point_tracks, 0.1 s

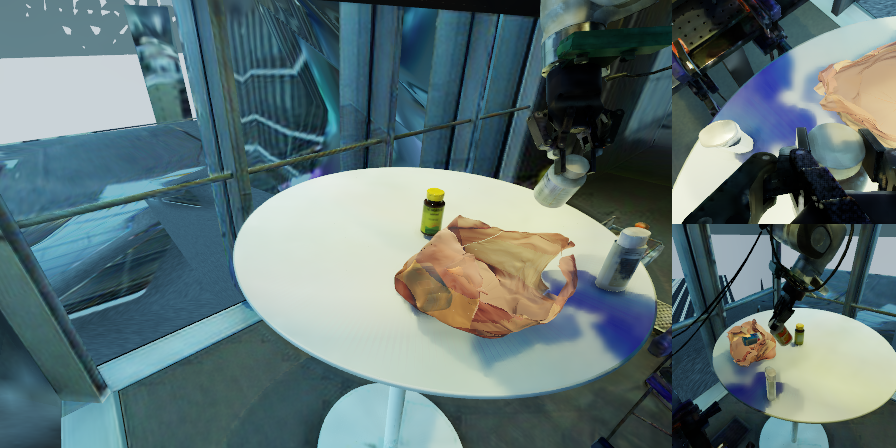R 392 -94 532, -2 100 -6, -99 -1 13, 40. Camera 404, -2 -88 -48
0: (573.1, 95.6, 0.538)
1: (594.7, 166.7, 0.528)
2: (554.9, 167.0, 0.536)

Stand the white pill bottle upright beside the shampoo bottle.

0: (570.2, 103.4, 0.582)
1: (577.2, 166.3, 0.557)
2: (564.3, 165.5, 0.560)
